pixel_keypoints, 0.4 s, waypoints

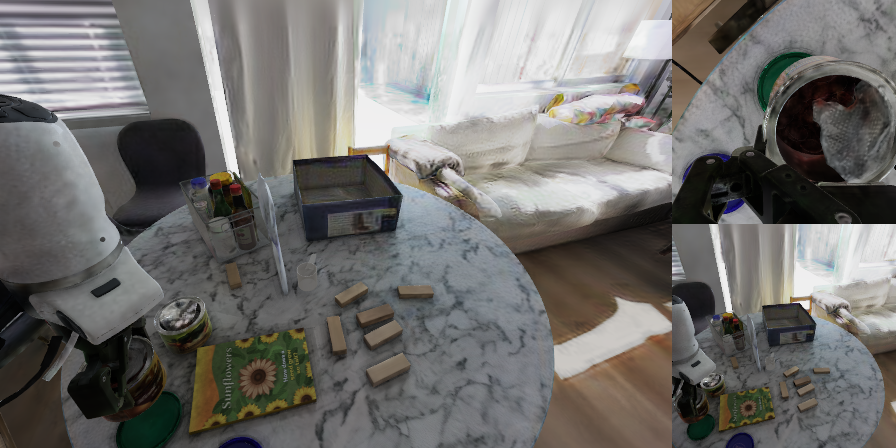R -270 200 391, -10 82 56, -26 -57 78, 82. Camera 504, 1 -82 -57

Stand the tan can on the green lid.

R282658506307778546318709466
